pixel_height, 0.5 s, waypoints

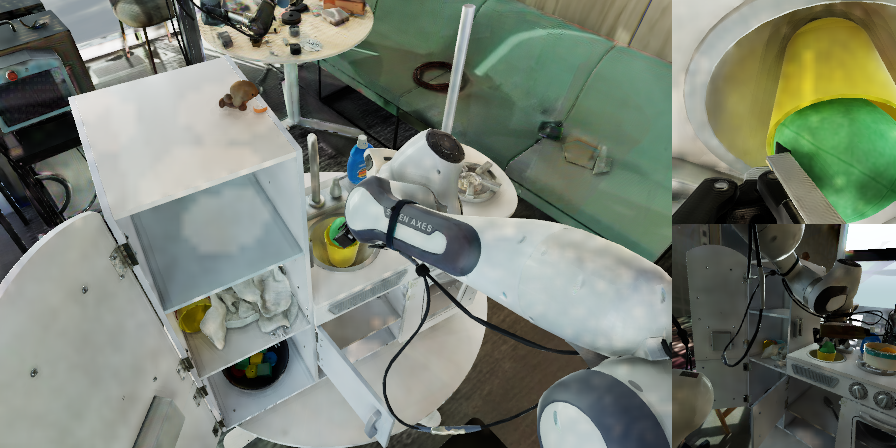R 19 744 635, -43 87 25, -50 1 -87, 55. Camera 780, 0 75 66, 100 0 0

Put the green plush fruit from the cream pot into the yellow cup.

R346232036500500501534
